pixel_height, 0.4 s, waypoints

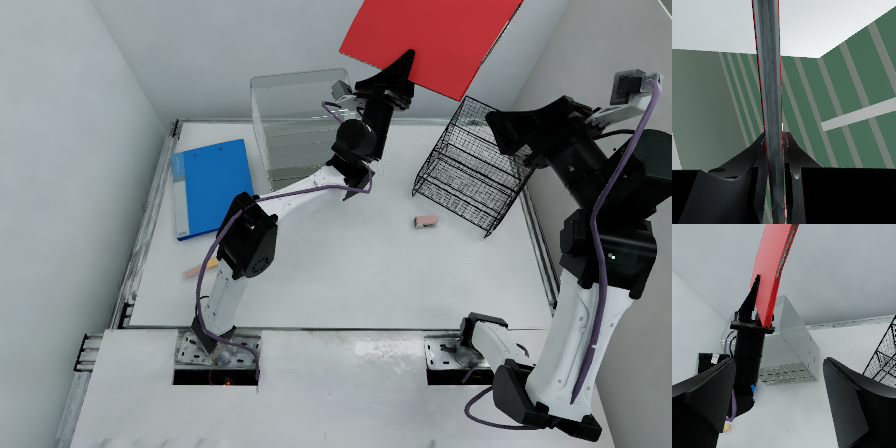R 269 419 411, -31 -3 95, 84 47 28, 70. L 135 460 605, 23 -56 80, -63 -71 -32, 8. Camera 965, 0 88 48, 100 0 0

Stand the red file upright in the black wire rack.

R507120539496497502501 L422064506492494470492
